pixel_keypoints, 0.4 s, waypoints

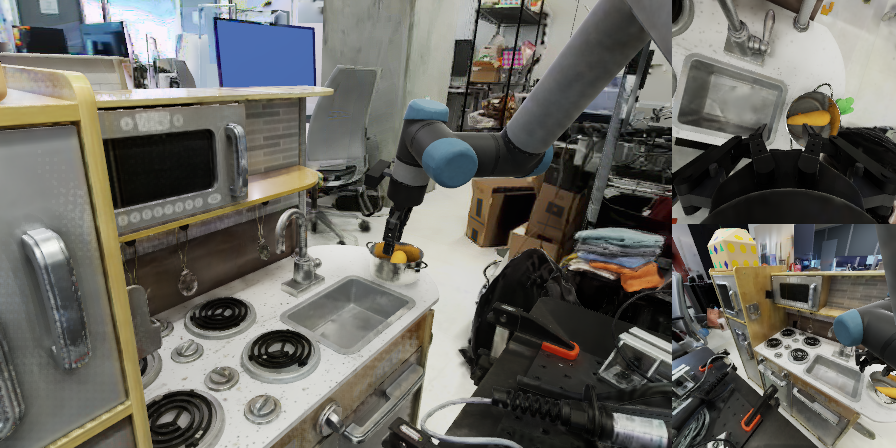R 123 38 907, -14 84 53, 39 -44 81, 55. Camera 473, 4 -93 -36

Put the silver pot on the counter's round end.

R568431466547524453562490482
